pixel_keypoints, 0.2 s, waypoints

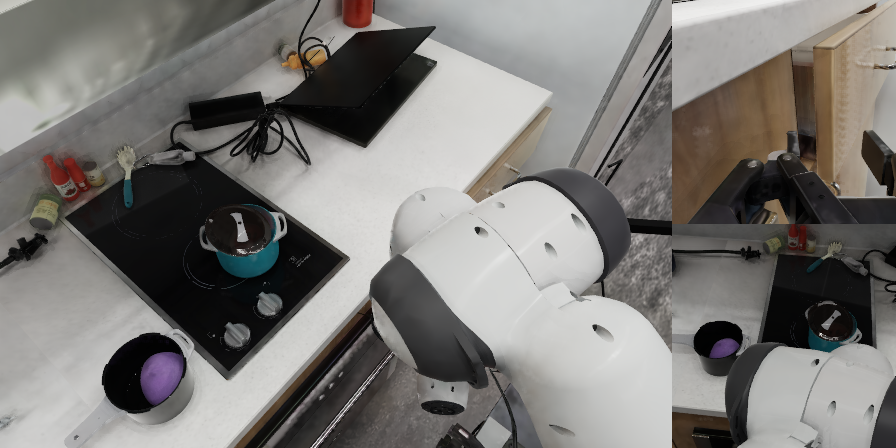R 223 63 1032, 16 -67 73, 98 20 -4, 50. Camera 767, 0 -60 -80

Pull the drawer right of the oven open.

R606604512591534511620543513
